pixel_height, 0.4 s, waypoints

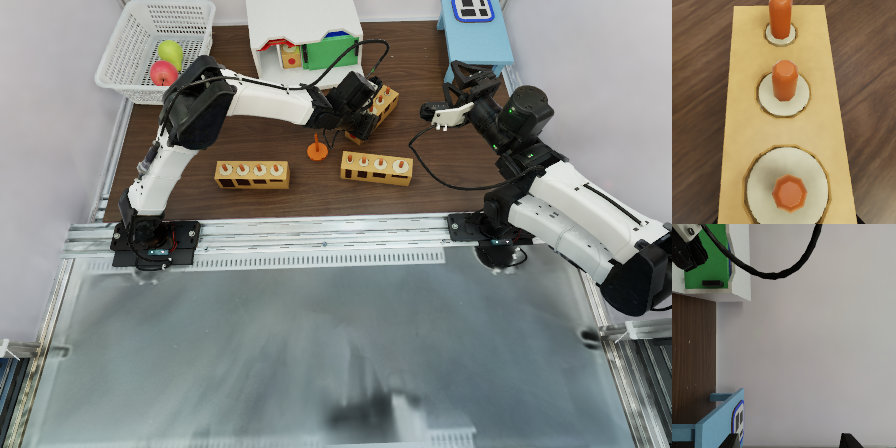R 242 514 549, -44 0 90, 0 -100 1, 50. L 76 716 606, 45 72 53, 78 -2 -63, 52. Camera 746, 0 92 39, 100 0 0

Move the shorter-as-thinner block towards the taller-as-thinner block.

R453077231499501499501 L363120030501500503459
